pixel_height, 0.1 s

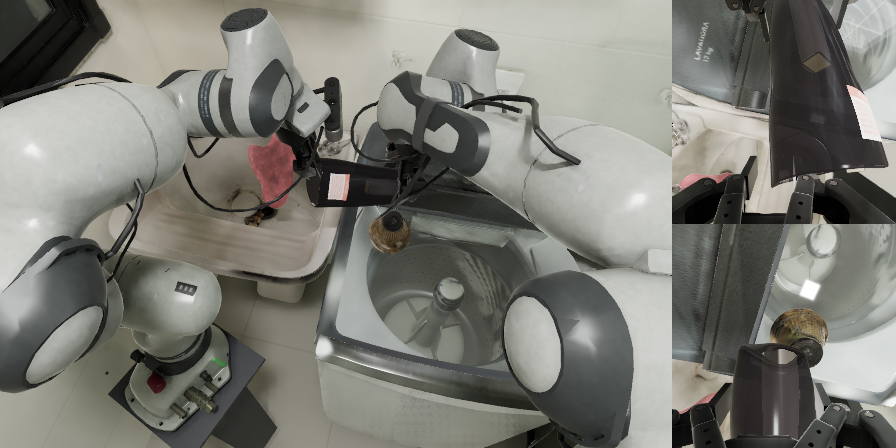R 116 727 556, -24 97 -3, 15 0 -99, 79. L -44 698 583, 25 97 3, 0 4 -100, 38. Camera 1282, 0 84 54, 100 0 0

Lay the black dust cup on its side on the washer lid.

R392186555500500500460 L311167584500500500499
